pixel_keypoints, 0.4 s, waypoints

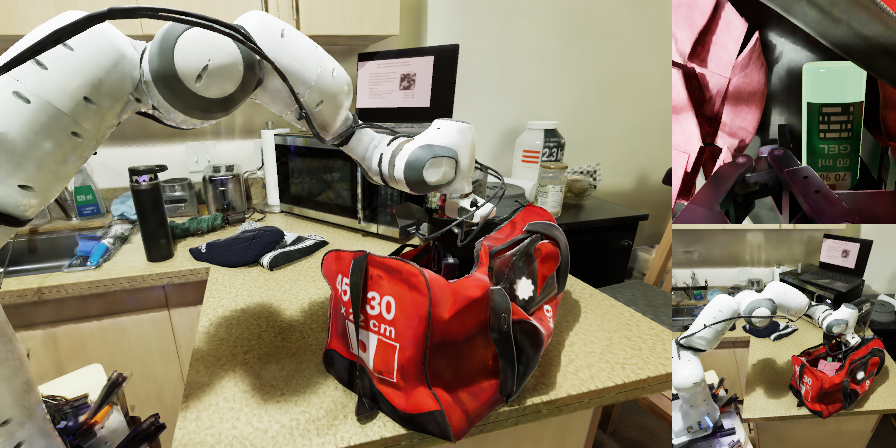R 224 137 795, 1 95 31, 5 -31 95, 52. Camera 427, -3 -94 -34

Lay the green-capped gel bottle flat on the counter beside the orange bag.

R608520501605601536603594474
